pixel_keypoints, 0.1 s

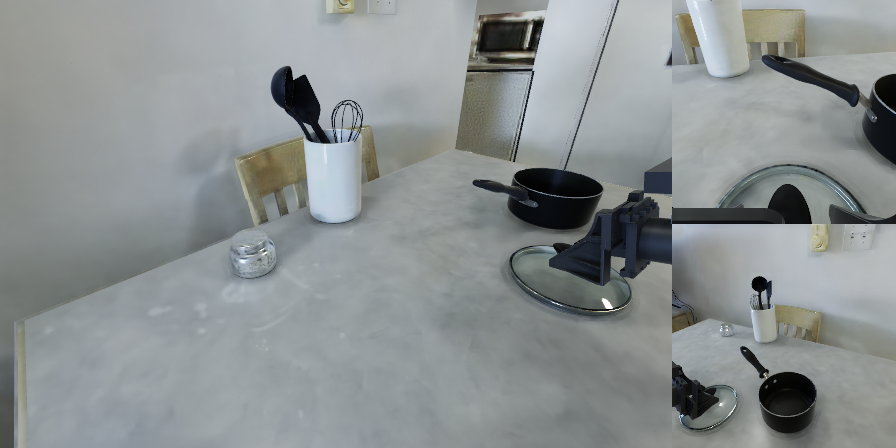R 369 50 511, -52 -12 85, 84 -29 47, 74. Camera 360, -4 -87 -50

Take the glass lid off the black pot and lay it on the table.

R856573458729561464759530469
